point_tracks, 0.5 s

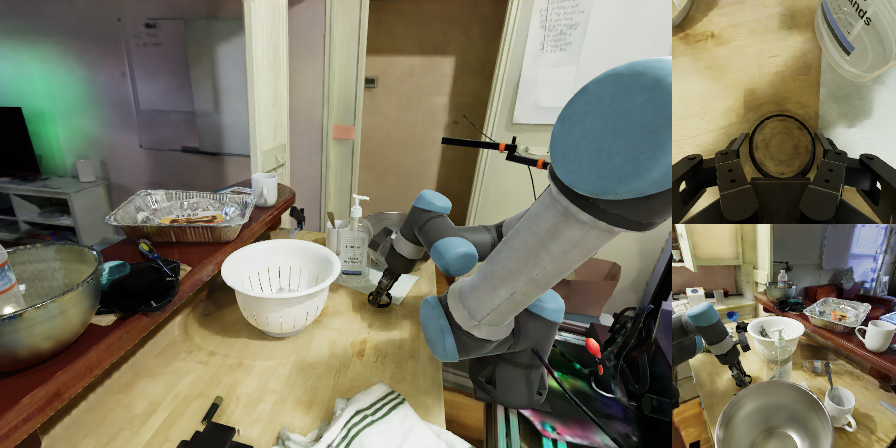R 114 184 864, -34 80 49, 48 -31 82, 56. Camera 529, 4 -93 -37
0: (400.2, 260.4, 0.805)
1: (374.6, 302.4, 0.833)
2: (385.4, 288.2, 0.896)

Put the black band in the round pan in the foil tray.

0: (400.3, 259.1, 0.805)
1: (377.5, 297.1, 0.850)
2: (382.7, 290.3, 0.880)
